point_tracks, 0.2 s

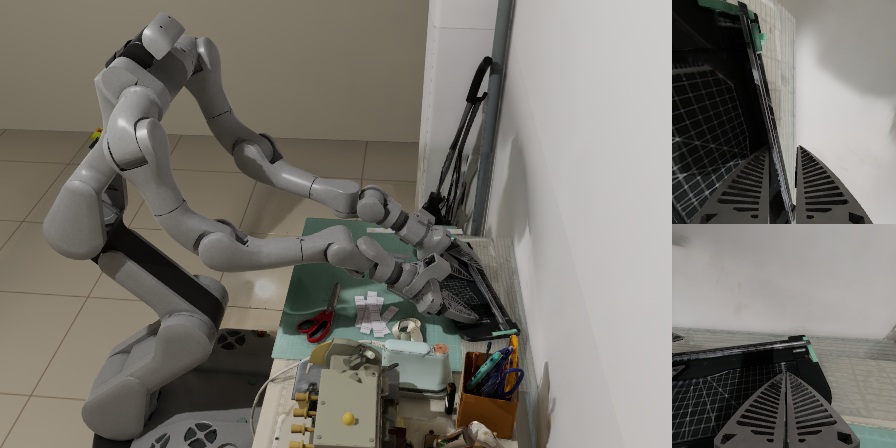R 336 231 1849, 81 47 34, 3 56 -83, 0. L 364 121 1971, 82 52 24, 56 -64 -52, 33. Camera 1266, 0 -83 -56
0: (434.7, 296.8, 1.808)
1: (471.5, 315.2, 1.858)
2: (472.9, 320.6, 1.841)
10: (438.8, 246.7, 1.942)
11: (481.5, 264.0, 1.957)
12: (468.2, 276.4, 1.985)

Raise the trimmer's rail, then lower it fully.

0: (434.6, 297.3, 1.808)
1: (471.0, 316.0, 1.858)
2: (472.4, 321.4, 1.841)
10: (440.2, 244.5, 1.939)
11: (483.1, 261.6, 1.953)
12: (469.4, 274.3, 1.982)
